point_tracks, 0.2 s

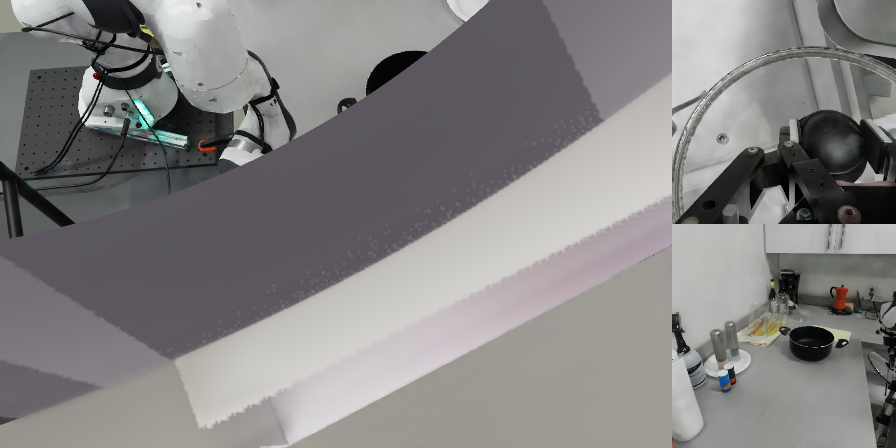R -178 -2 1233, -34 26 90, -19 -96 21, 46. Camera 1100, 0 -38 -92
0: (271.4, 208.2, 1.124)
1: (262.2, 236.8, 1.226)
2: (257.5, 209.6, 1.240)

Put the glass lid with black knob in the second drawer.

0: (273.3, 218.4, 1.168)
1: (264.1, 239.3, 1.273)
2: (263.1, 228.6, 1.281)
